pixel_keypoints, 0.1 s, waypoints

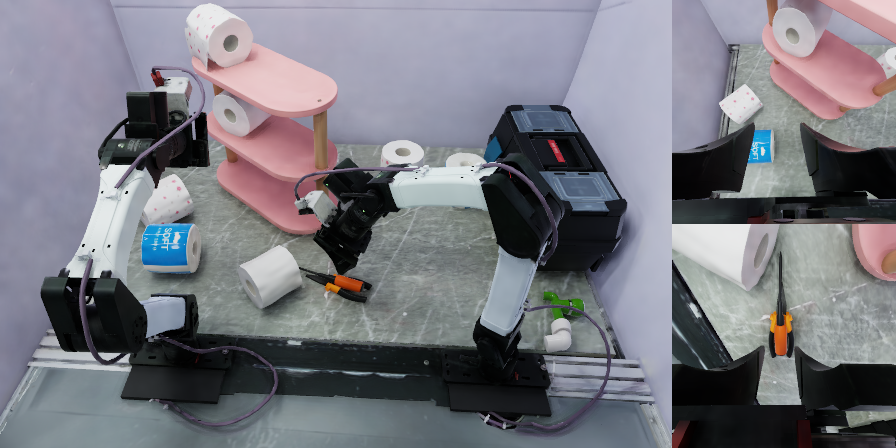R 12 78 1063, -44 51 74, 37 -65 67, 41. L -293 -145 994, 3 -32 95, 100 3 -3, 63. Camera 884, 0 -72 -69

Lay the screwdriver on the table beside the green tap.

R532516505501571507510545503 L332409500376392500332390500
